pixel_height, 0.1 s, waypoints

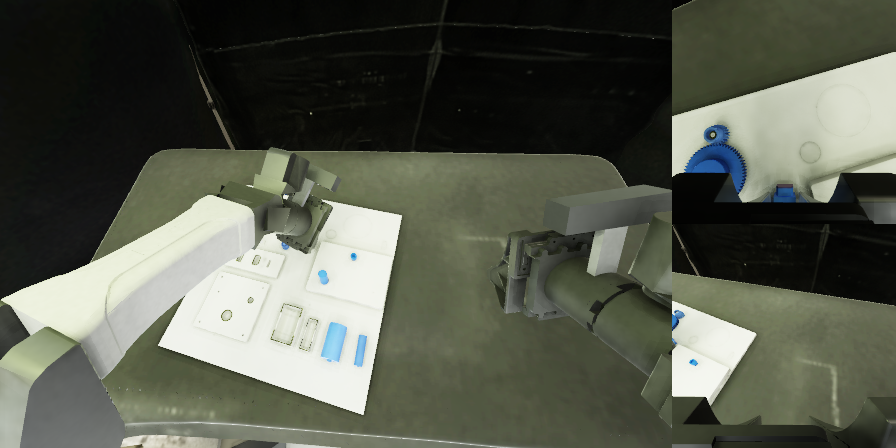R 222 382 141, -11 62 78, 99 0 14, 48. L -90 523 271, 26 87 42, 84 0 -54, 29. Camera 543, -5 86 52, 100 5 0

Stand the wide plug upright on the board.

R511274161500500501502 L306239035514500491501
